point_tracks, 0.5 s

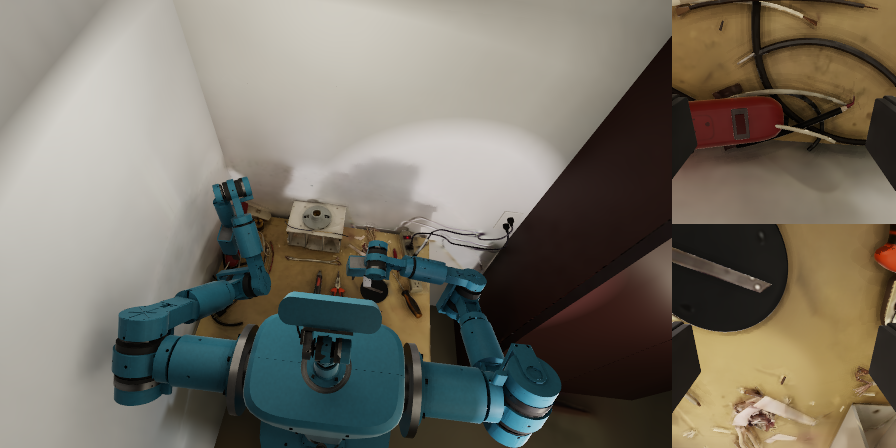R 102 191 1287, -7 42 90, -100 -4 -5, 72. L -344 83 1251, -3 57 82, -7 82 -57, 72. Camera 1260, 3 -57 -82
0: (368.8, 266.1, 1.178)
1: (376.4, 276.8, 1.289)
2: (351.3, 276.0, 1.284)
10: (231.6, 228.4, 1.153)
11: (235.8, 258.7, 1.225)
12: (241.8, 236.6, 1.277)

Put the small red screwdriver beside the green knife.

0: (406.6, 266.9, 1.179)
1: (411.2, 272.9, 1.296)
2: (386.4, 273.8, 1.290)
10: (231.6, 228.4, 1.153)
11: (235.9, 258.7, 1.225)
12: (241.8, 236.6, 1.277)
